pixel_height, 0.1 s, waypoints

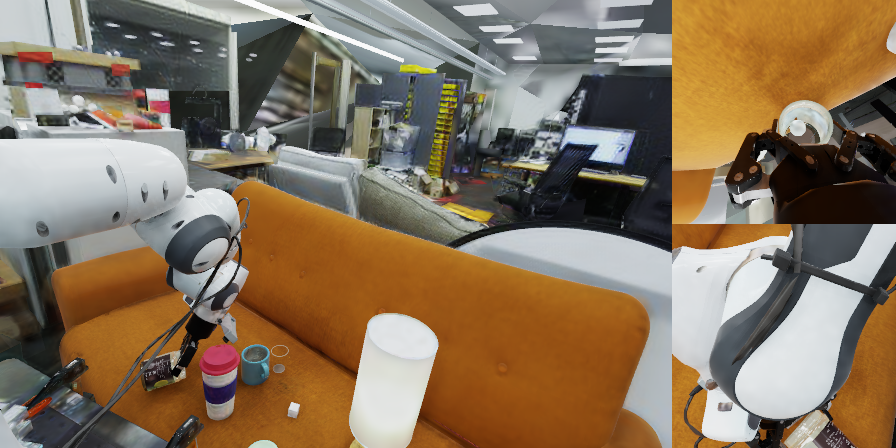R -402 750 758, -44 83 -34, 31 -21 -93, 87. Camera 791, 3 34 94, 100 -8 0

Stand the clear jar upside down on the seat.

R174361061501495486501
